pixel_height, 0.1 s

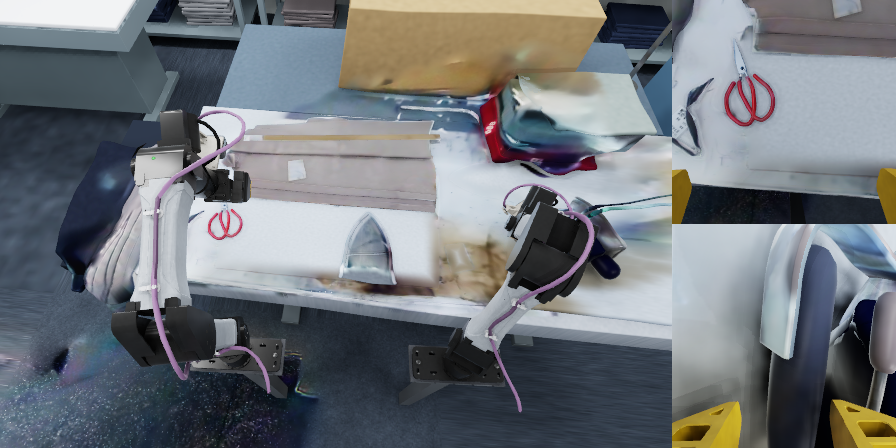R 555 888 469, 71 68 21, 63 -74 25, 40. L -251 654 463, 2 89 46, 100 0 -5, 92. Camera 926, 0 87 50, 100 0 0

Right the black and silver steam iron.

R549235034502499499499 L219189271500500500501
